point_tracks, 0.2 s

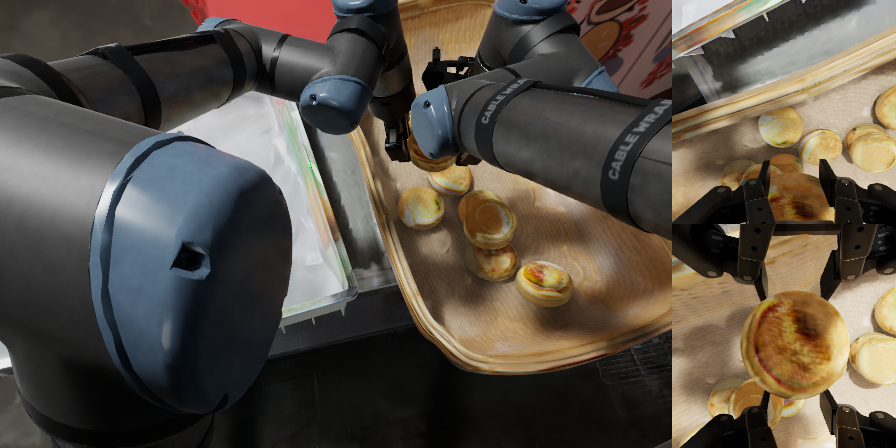R 218 -130 820, -3 43 90, 10 -90 43, 48. L 119 -137 825, 28 44 85, 10 -90 43, 49. Camera 894, -1 -45 -89
0: (483.1, 103.6, 0.712)
1: (462.2, 165.8, 0.806)
2: (461.4, 133.4, 0.835)
10: (391.4, 99.6, 0.723)
11: (404.8, 129.3, 0.840)
12: (403.4, 161.9, 0.810)

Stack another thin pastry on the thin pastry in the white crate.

0: (472.5, 101.1, 0.698)
1: (452.3, 164.6, 0.791)
2: (451.9, 131.6, 0.820)
10: (380.1, 97.2, 0.709)
11: (395.3, 127.6, 0.826)
12: (393.4, 160.6, 0.797)
